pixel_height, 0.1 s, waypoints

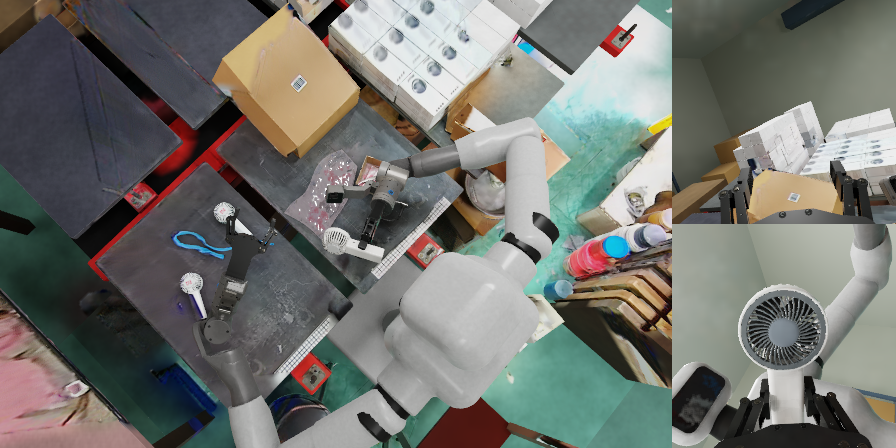R 52 1016 162, -35 -44 -82, -14 90 -42, 28. L -178 952 220, 35 -33 88, 93 27 -26, 72. Camera 1357, 0 98 21, 100 0 0

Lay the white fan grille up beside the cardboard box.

R361249342499502500487 L216196376487476453501
